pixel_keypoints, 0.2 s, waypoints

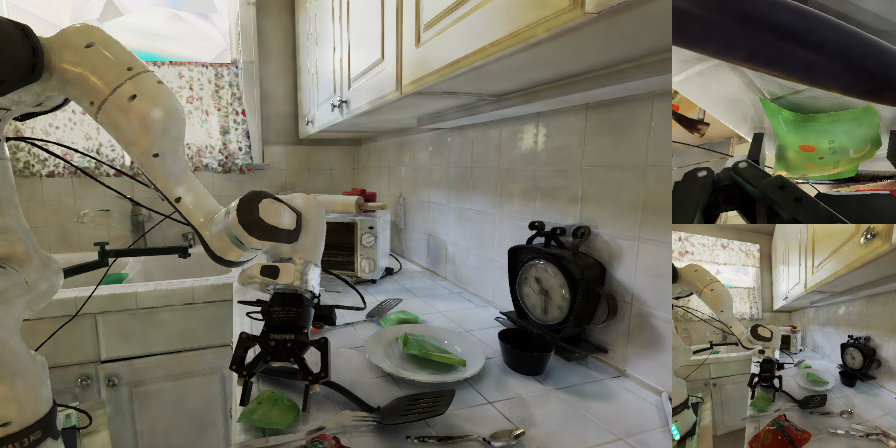R -88 266 537, -10 88 -47, 98 1 -18, 87. Camera 350, -2 -99 -15

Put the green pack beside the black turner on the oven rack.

R453650510404769512477780510
